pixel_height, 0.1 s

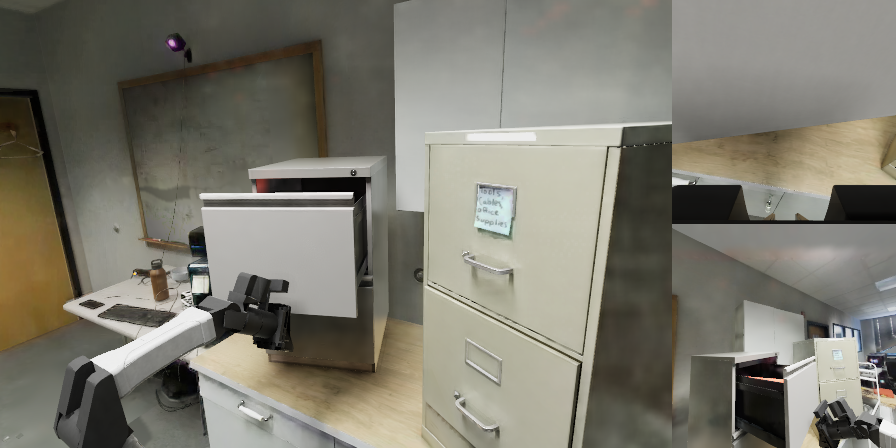R -141 500 815, 43 55 71, 89 -13 -44, 16. Camera 779, -1 23 97, 100 5 0

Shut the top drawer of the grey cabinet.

R290344298495466464484
